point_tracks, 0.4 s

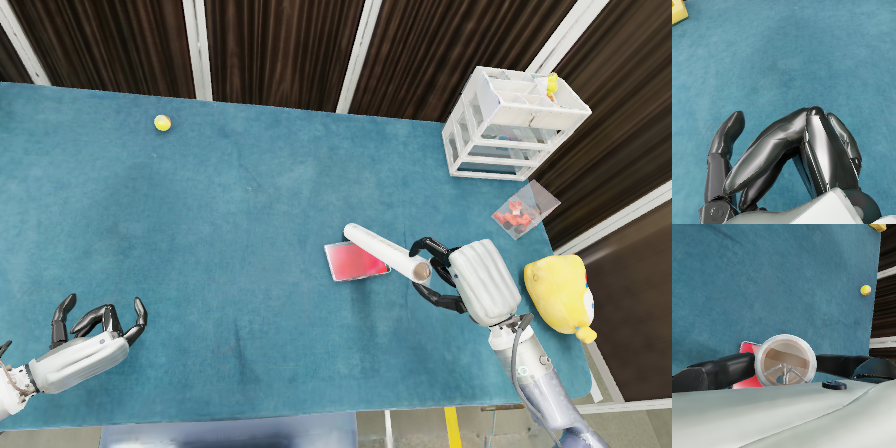R 118 66 585, -82 1 57, -18 -95 -26, 35, tips -6 96 113, -21 127 137, -23 80 86, -37 79 74, -49 78 59. L -347 116 592, -31 -42 85, 91 11 39, 75, tips 29 80 126, 43 143 136, 40 80 83, 47 80 63, 64 78 55. Camera 753, 19 -47 -86
0: (501.7, 273.6, 0.518)
1: (418.1, 285.5, 0.593)
2: (413.2, 251.0, 0.578)
3: (-0.006, 0.096, 0.113)
4: (-0.021, 0.127, 0.137)
5: (-0.023, 0.080, 0.086)
6: (-0.037, 0.079, 0.074)
7: (-0.049, 0.078, 0.059)
10: (86.2, 358.4, 0.490)
11: (139.5, 302.4, 0.611)
12: (67.0, 300.0, 0.574)
13: (0.029, 0.080, 0.126)
14: (0.043, 0.143, 0.136)
15: (0.040, 0.080, 0.083)
16: (0.047, 0.080, 0.063)
17: (0.064, 0.078, 0.055)

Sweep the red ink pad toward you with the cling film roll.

0: (533.2, 317.1, 0.503)
1: (440.5, 314.0, 0.568)
2: (439.0, 301.6, 0.563)
3: (-0.006, 0.096, 0.114)
10: (86.2, 358.4, 0.491)
11: (138.6, 302.5, 0.611)
12: (68.0, 300.1, 0.575)
13: (0.029, 0.080, 0.127)
